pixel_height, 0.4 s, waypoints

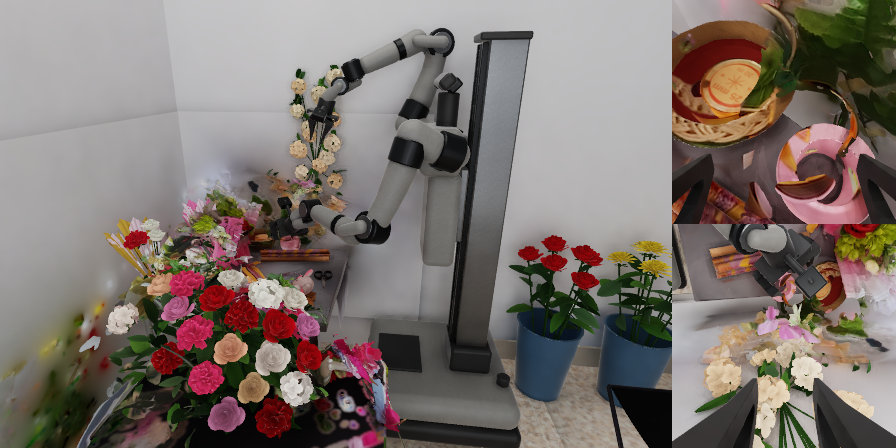R -66 204 1405, -29 96 4, -95 -29 13, 34. L -195 554 1418, -43 60 67, 85 2 53, 89. Camera 631, 0 34 94, 100 0 0

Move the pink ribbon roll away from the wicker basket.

R317139427500500500501 L293237071492527494501
